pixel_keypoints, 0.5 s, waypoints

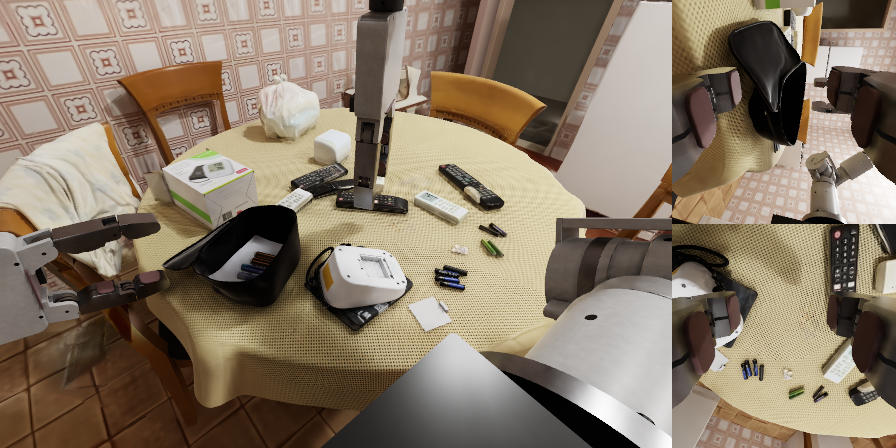R 69 -74 615, 0 78 63, 35 -59 73, 101. L -303 49 539, 78 -21 59, 16 -84 -52, 102. Base. Head -38 39. Camera 451, 0 -78 -63

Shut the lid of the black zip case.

R540353500527467504543422497 L250565526333492522339575522 B500500500 E501500
